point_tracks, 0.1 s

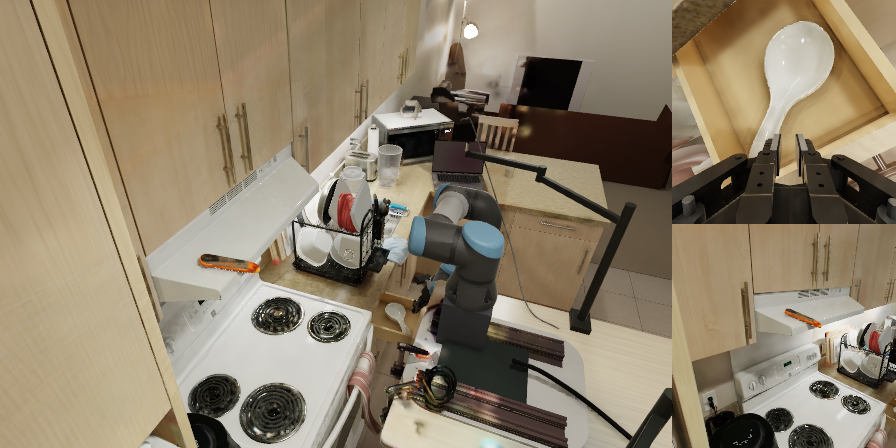R 376 403 2027, -41 73 55, 75 -8 65, 14. Camera 1392, 0 -83 -55
0: (429.6, 293.5, 1.961)
1: (413.8, 310.5, 2.016)
2: (418.4, 309.0, 2.038)

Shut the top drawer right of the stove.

0: (445.4, 295.5, 1.957)
1: (425.8, 310.2, 2.007)
2: (427.6, 308.5, 2.028)
